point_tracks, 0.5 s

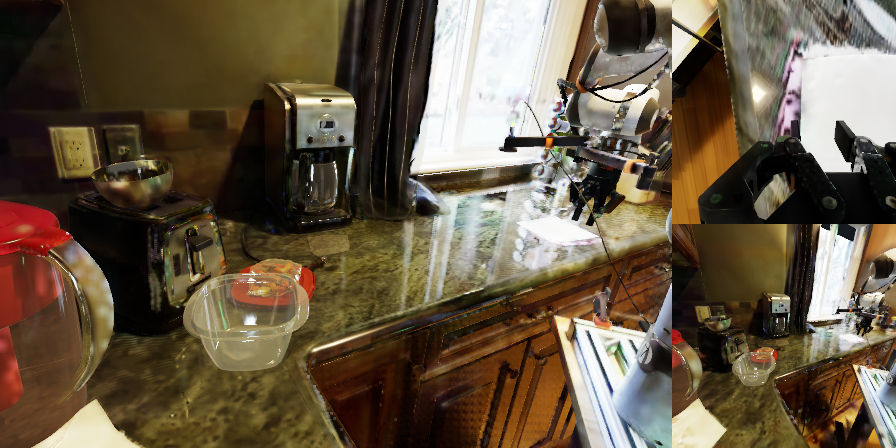R 671 -13 1039, -27 93 25, -38 -34 86, 40. Camera 409, 5 -92 -38
0: (602.9, 176.7, 1.009)
1: (593.6, 222.8, 1.013)
2: (573.1, 215.5, 1.065)

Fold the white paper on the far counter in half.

0: (603.0, 178.7, 1.010)
1: (592.5, 224.6, 1.018)
2: (572.4, 216.8, 1.068)
